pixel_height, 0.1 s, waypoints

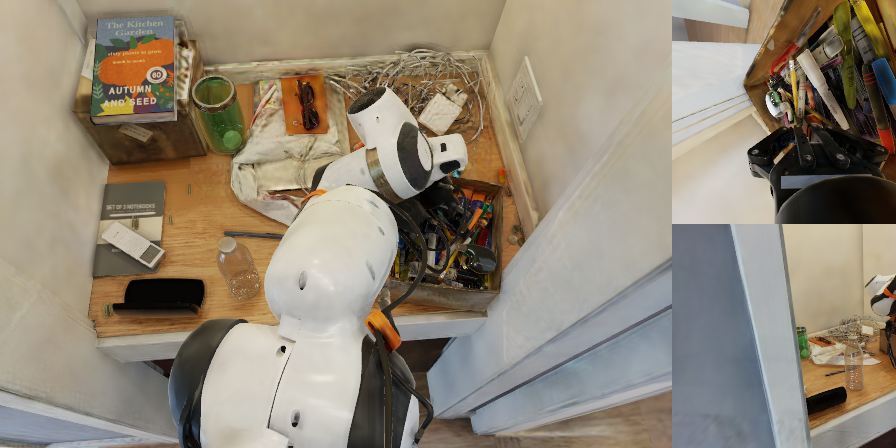R 234 856 422, 56 79 -26, -55 58 59, 10. Camera 943, 0 89 46, 100 0 0

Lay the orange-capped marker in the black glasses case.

R458212152500500501490
